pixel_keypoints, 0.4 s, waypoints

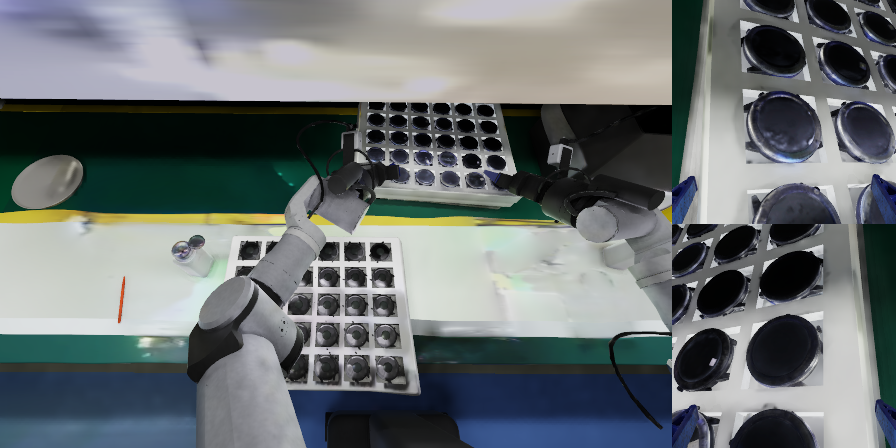R 438 -127 773, -26 -50 83, 92 13 37, 103. L 98 -154 781, 37 -45 81, 91 -1 -42, 103. Camera 740, 1 -44 -90

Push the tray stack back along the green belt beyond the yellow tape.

R692439511640406506670419507 L531423510568398504524405508
